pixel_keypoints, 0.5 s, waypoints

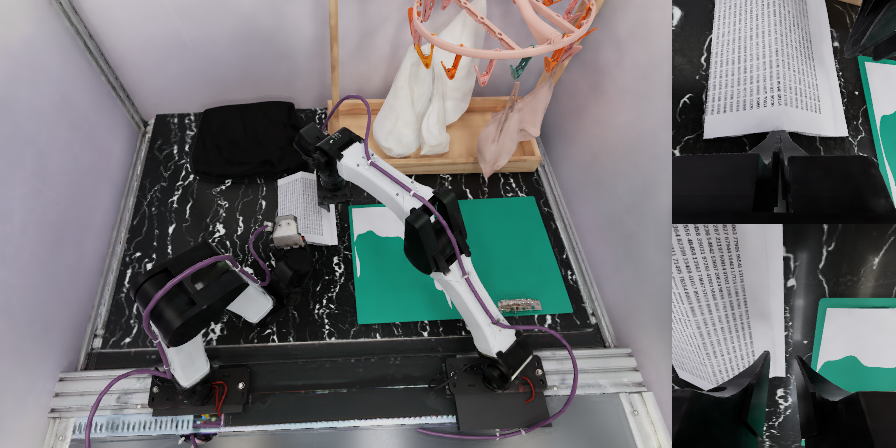R -4 -46 975, 1 21 98, 100 -6 1, 24. L -79 50 966, 7 -65 76, 97 -14 -20, 0. Camera 899, -1 -48 -88

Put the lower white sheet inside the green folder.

R499450529491465528506464527 L461586500472530500464531500
